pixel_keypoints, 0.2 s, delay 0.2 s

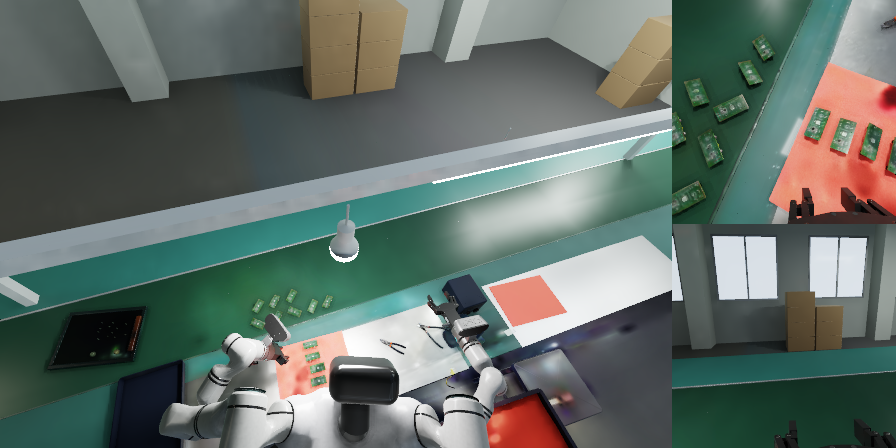R 377 270 1124, -23 -56 79, 97 -16 17, 64. L -192 465 1100, 23 42 88, 65 61 -45, 36. Camera 1262, 3 -62 -78

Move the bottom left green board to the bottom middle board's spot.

done
